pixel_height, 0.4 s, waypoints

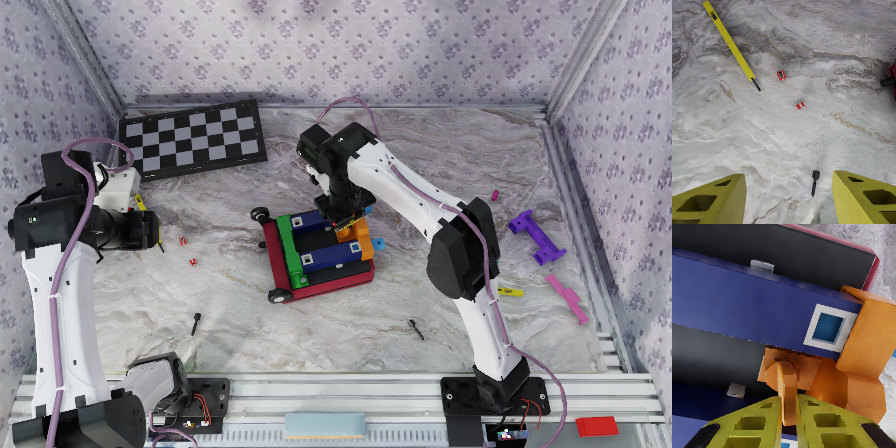R 17 825 486, 1 100 3, 86 -2 51, 6. L -343 698 395, -1 88 47, 100 0 2, 41. Camera 953, 0 86 50, 100 0 0

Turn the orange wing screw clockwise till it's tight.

R345227120496547499494 L135231256500500500501
